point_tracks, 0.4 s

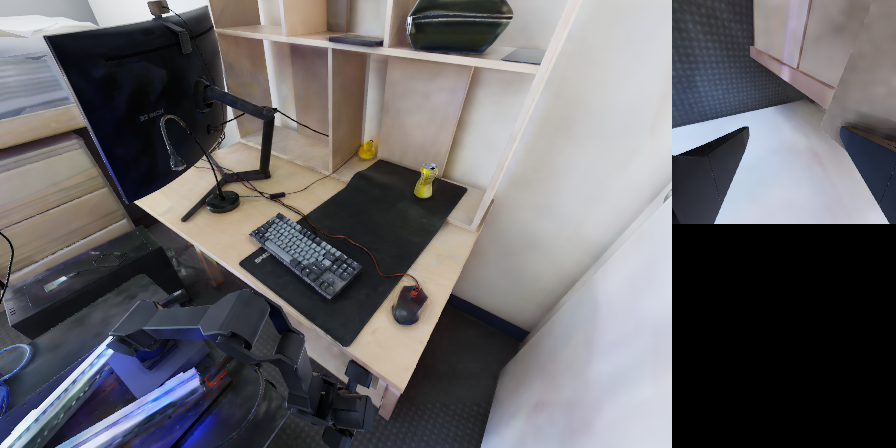R 67 451 694, 54 40 74, 37 -90 22, 84. Camera 618, 0 -76 -65
0: (337.2, 406.3, 0.606)
1: (355.2, 423.7, 0.683)
2: (369.6, 380.8, 0.706)

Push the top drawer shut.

0: (337.4, 406.3, 0.604)
1: (361.2, 426.9, 0.672)
2: (369.3, 379.6, 0.706)
